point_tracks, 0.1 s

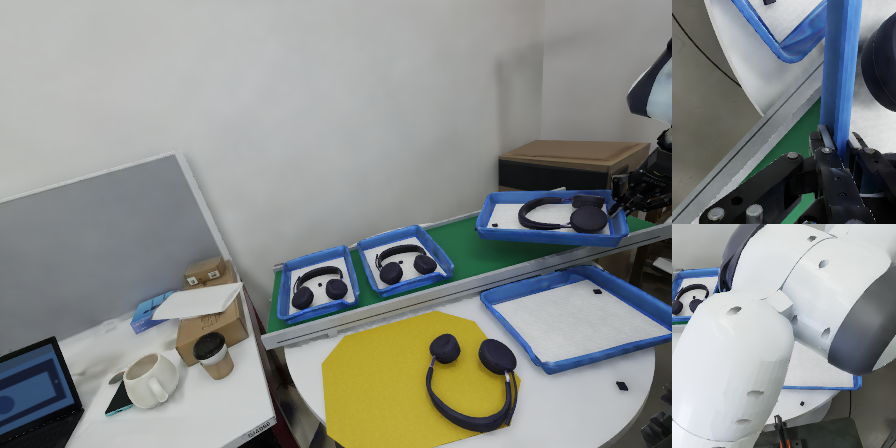R 680 -23 711, -17 74 65, -83 -47 31, 10. Camera 599, -24 -88 -40
0: (660.5, 172.1, 0.633)
1: (623.5, 217.3, 0.706)
2: (609.5, 211.6, 0.716)

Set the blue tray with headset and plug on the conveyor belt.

0: (653.9, 171.5, 0.646)
1: (617.4, 213.4, 0.727)
2: (608.4, 209.1, 0.736)
